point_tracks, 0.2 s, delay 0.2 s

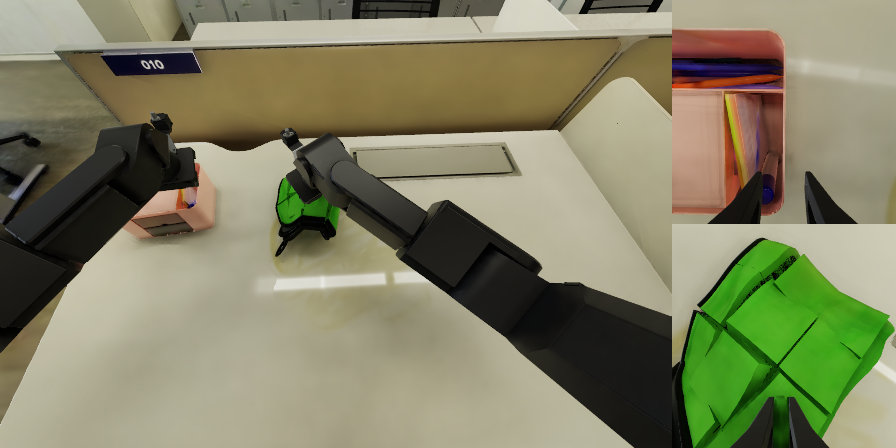R -51 -79 575, -16 16 97, 80 -56 22, 9. L -324 -91 561, -7 18 98, 98 -17 10, 25. Base. Camera 581, 0 -50 -87
0: (318.3, 169.5, 0.458)
1: (308.1, 192.2, 0.572)
2: (318.5, 185.5, 0.578)
10: (154.5, 159.2, 0.443)
11: (199.6, 181.3, 0.563)
12: (178.4, 184.3, 0.558)
base: (0.000, 0.000, 0.000)

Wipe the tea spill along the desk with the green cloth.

0: (327.0, 175.2, 0.479)
1: (316.5, 195.6, 0.593)
2: (323.4, 191.0, 0.598)
10: (154.4, 159.1, 0.443)
11: (199.7, 181.2, 0.563)
12: (178.1, 184.3, 0.558)
